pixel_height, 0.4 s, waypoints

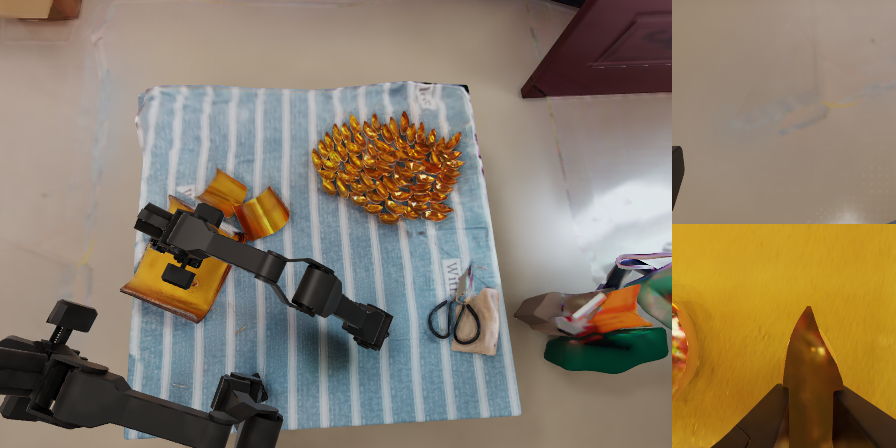R -329 956 208, -28 96 9, 36 1 93, 13. L -516 761 -10, -72 64 26, 34 1 94, 86. Camera 1062, 0 96 27, 100 0 0

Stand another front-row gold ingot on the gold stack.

R192258088500500500501 L042347301
